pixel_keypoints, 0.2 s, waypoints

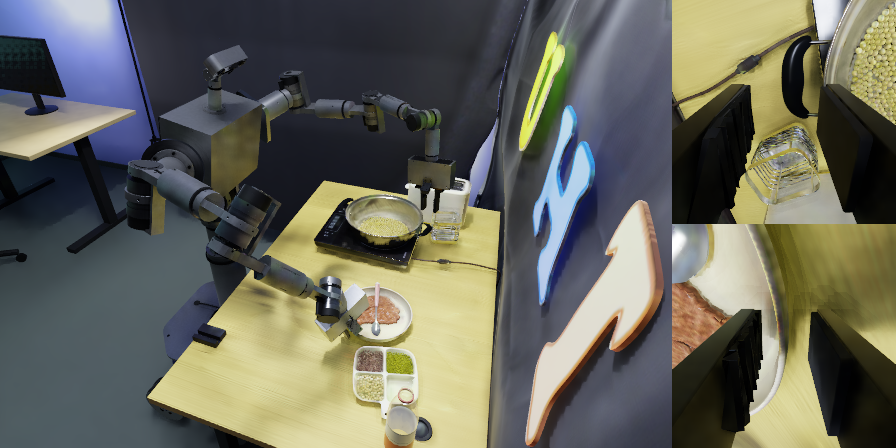R 40 299 1165, 18 55 82, -73 63 -27, 25. L 312 -58 1355, 7 88 47, -82 -21 53, 34. Camera 939, 0 -83 -56

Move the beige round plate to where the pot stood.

R507633502518650501509663503 L594423500587472498600476502
